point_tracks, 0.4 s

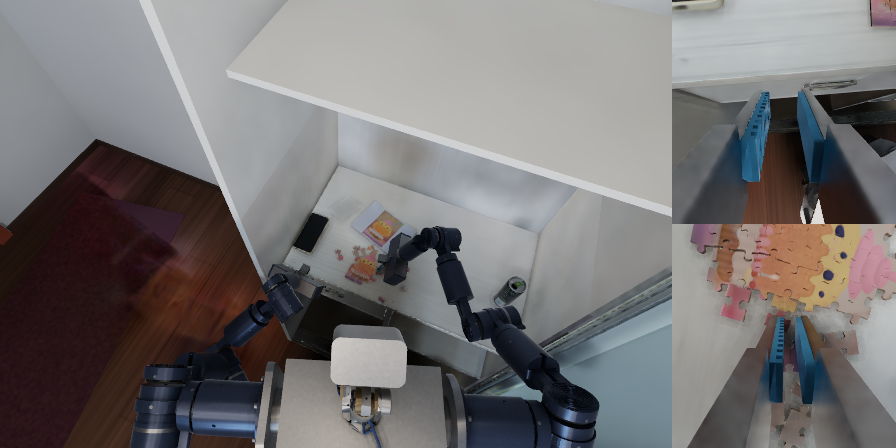R 159 167 1426, -38 41 83, 22 -83 51, 7. L -94 188 1353, 24 9 97, 88 40 -26, 17. Camera 1326, -1 -51 -86
0: (397.3, 259.3, 1.327)
1: (379.8, 274.1, 1.419)
2: (381.0, 267.3, 1.433)
10: (296.4, 281.1, 1.237)
11: (312.9, 281.8, 1.348)
12: (303.6, 277.1, 1.357)

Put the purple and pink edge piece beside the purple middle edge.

0: (398.0, 257.9, 1.317)
1: (380.3, 272.3, 1.410)
2: (380.8, 267.2, 1.420)
10: (296.4, 281.0, 1.237)
11: (312.8, 281.7, 1.348)
12: (303.8, 277.1, 1.357)
